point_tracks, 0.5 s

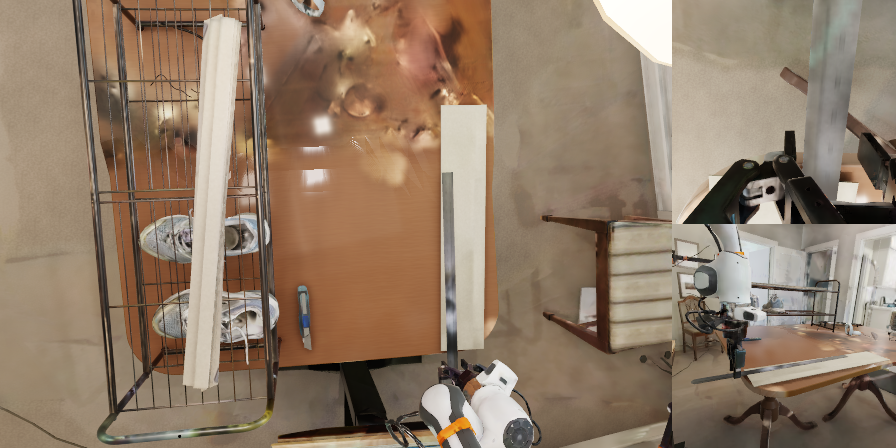R 316 378 1180, -10 -8 99, -99 6 -9, 51. Camera 1122, 9 9 -99
0: (471.6, 384.5, 1.061)
1: (466.4, 363.4, 1.183)
2: (440.8, 365.8, 1.177)

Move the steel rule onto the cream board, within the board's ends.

0: (472.1, 383.4, 1.063)
1: (466.3, 362.3, 1.185)
2: (441.9, 364.7, 1.179)
